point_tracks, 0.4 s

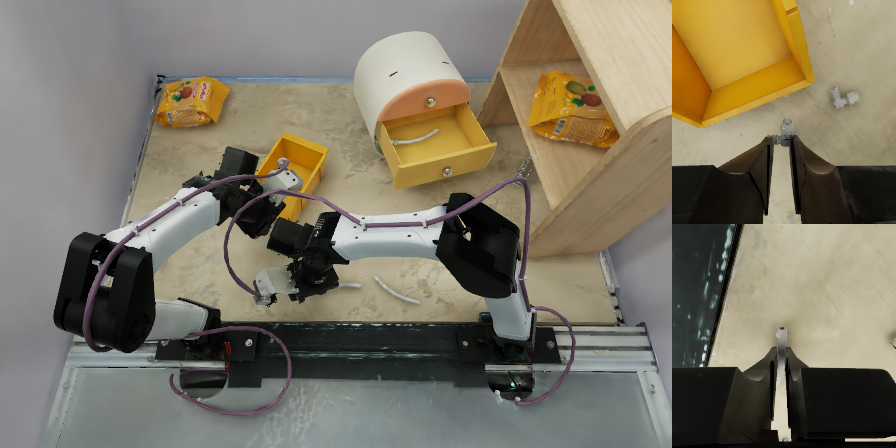R -39 141 890, -26 56 78, -42 -80 44, 7. L -161 3 923, 34 11 94, 66 68 -32, 18. Camera 879, -1 -46 -89
0: (332.0, 262.1, 0.796)
1: (320.6, 295.0, 0.884)
2: (315.6, 284.0, 0.896)
10: (233.4, 218.8, 0.811)
11: (269.1, 231.3, 0.917)
12: (258.7, 219.6, 0.929)

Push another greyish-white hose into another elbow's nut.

0: (340.1, 233.9, 0.698)
1: (342.8, 246.9, 0.815)
2: (337.5, 238.3, 0.818)
10: (259.9, 214.8, 0.788)
11: (312.9, 221.5, 0.858)
12: (309.4, 214.5, 0.868)
